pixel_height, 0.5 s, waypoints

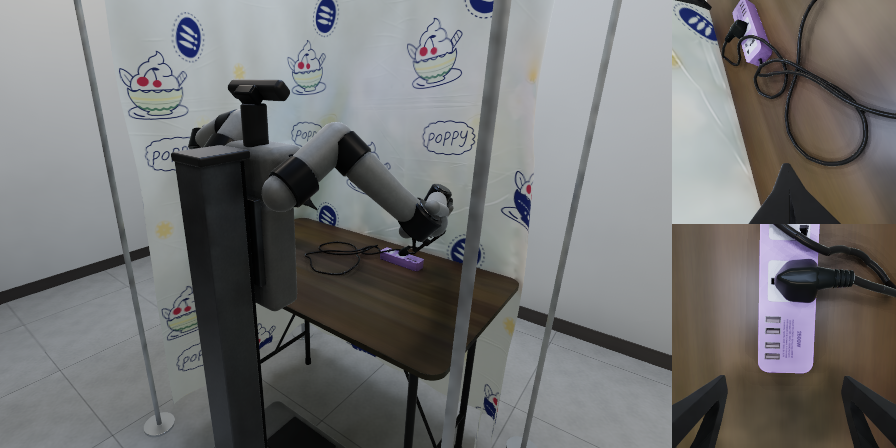R 288 538 1260, -29 93 24, 66 0 76, 72. L -79 468 1455, 75 59 -28, -66 68 -32, 0. Camera 628, 0 34 94, 100 0 0

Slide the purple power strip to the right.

done
